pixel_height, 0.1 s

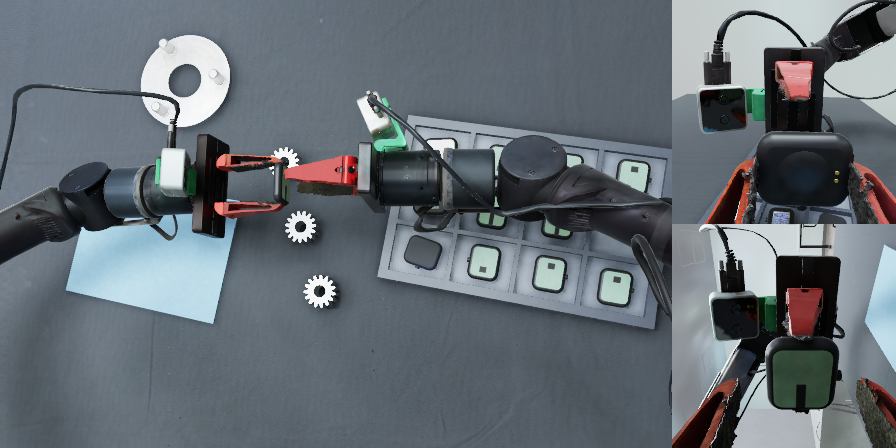R -174 666 149, -100 0 4, 0 100 0, 53. L -212 671 152, 99 -13 -2, -2 -1 -100, 43. Camera 852, -21 97 15, 98 21 0

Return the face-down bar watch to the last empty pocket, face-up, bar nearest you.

R290187183500499500501 L273185181500500500487
